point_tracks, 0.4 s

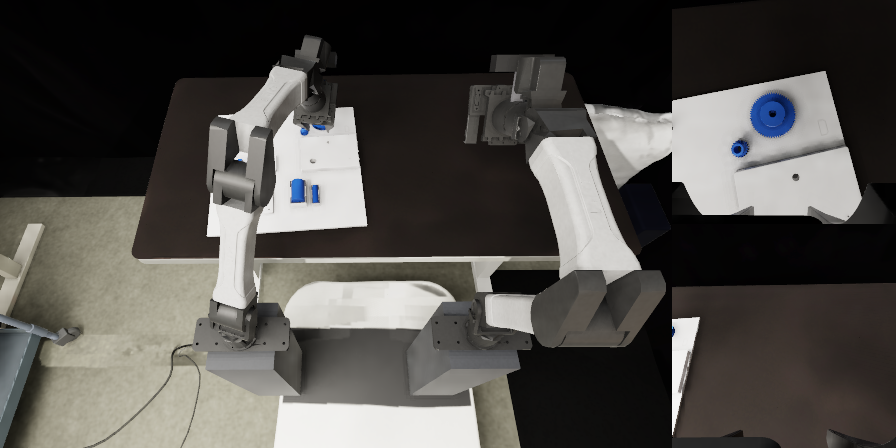R 298 -178 785, 0 -37 93, 100 0 0, 72. L -45 -237 987, 12 -1 99, 99 11 -12, 47. Camera 848, -2 -47 -88
0: (511.6, 145.3, 0.673)
1: (463.2, 134.2, 0.785)
2: (510.0, 134.0, 0.784)
10: (308.9, 115.9, 0.868)
11: (331.3, 129.7, 0.983)
12: (305.0, 127.6, 0.991)

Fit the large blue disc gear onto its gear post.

0: (511.5, 145.4, 0.673)
1: (463.0, 134.4, 0.785)
2: (509.9, 134.1, 0.785)
10: (308.0, 109.3, 0.910)
11: (331.2, 117.2, 1.023)
12: (306.4, 113.3, 1.032)
